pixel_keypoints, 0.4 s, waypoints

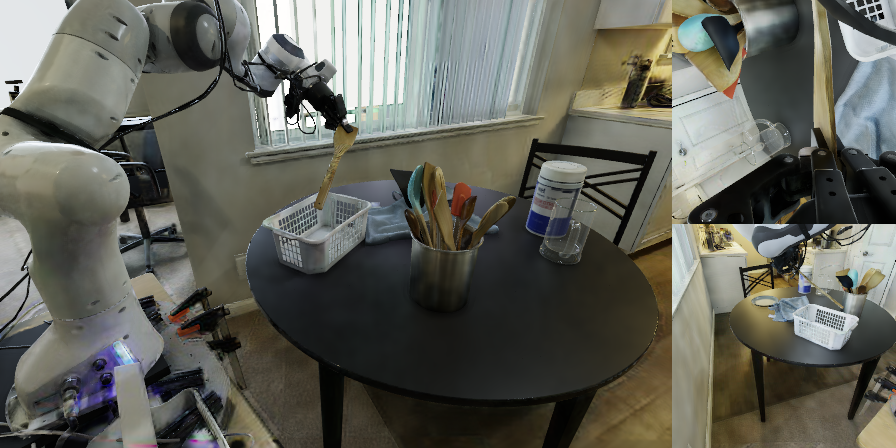R 34 -271 940, 58 78 -24, -23 44 87, 4. Camera 492, -2 -89 -45

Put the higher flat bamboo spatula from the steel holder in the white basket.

R485324510509366516508371508
